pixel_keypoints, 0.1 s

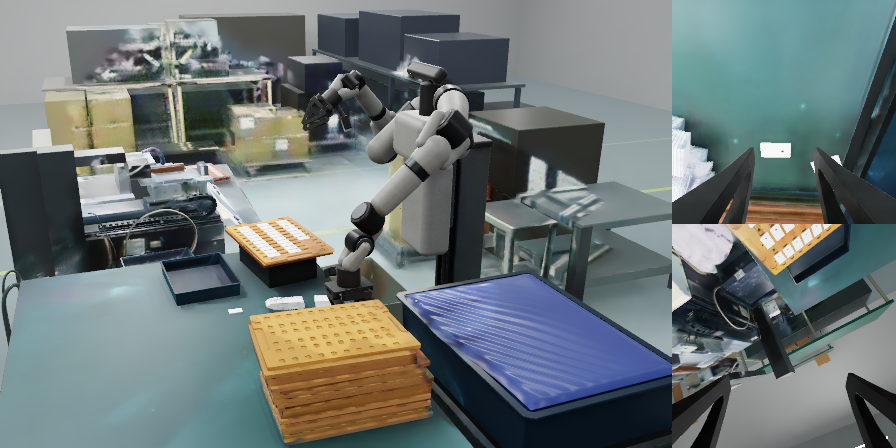R -93 -308 2134, -70 71 -5, 1 -6 -100, 89. L 32 227 1658, 2 95 31, 92 -14 37, 45. Camera 846, 0 -94 -34

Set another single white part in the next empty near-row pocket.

L514589485528655486500663485
